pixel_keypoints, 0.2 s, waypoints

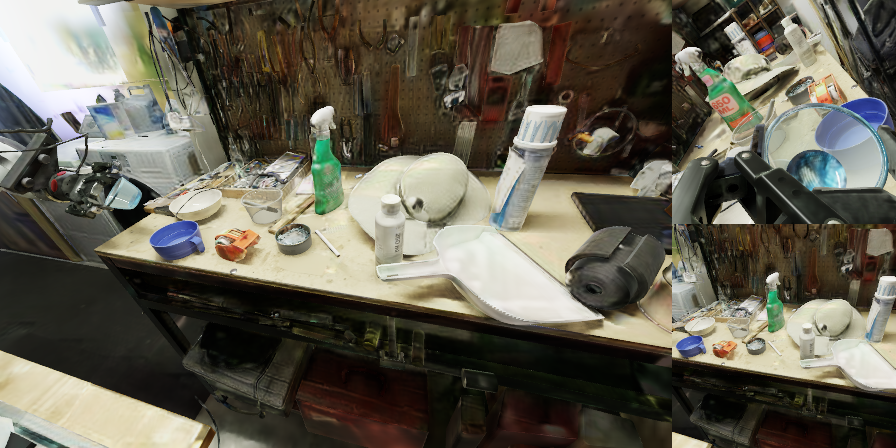R -529 -77 611, 97 11 -20, -18 93 -33, 80. Camera 378, -8 -82 -56

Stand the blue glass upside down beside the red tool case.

R241449540278438514269471549
